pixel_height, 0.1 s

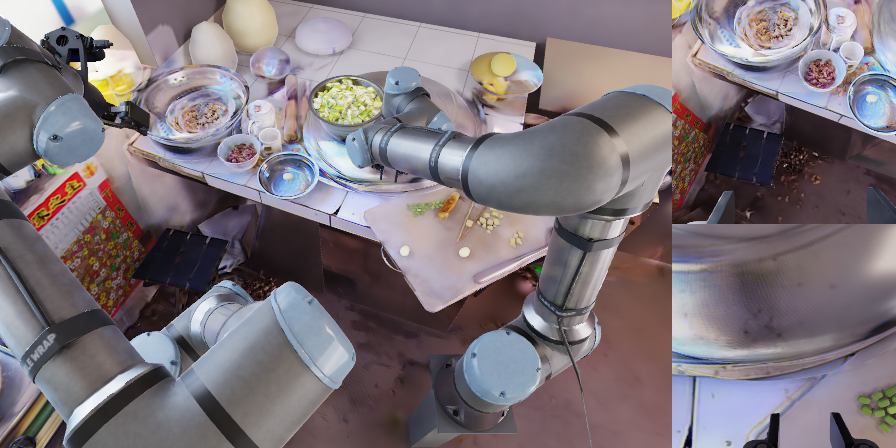R 138 834 741, 0 100 0, 96 0 -27, 38. L -405 505 564, 0 88 47, 100 0 1, 88. Camera 940, -1 82 57, 100 1 0

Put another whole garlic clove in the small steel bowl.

R425199093500519500501
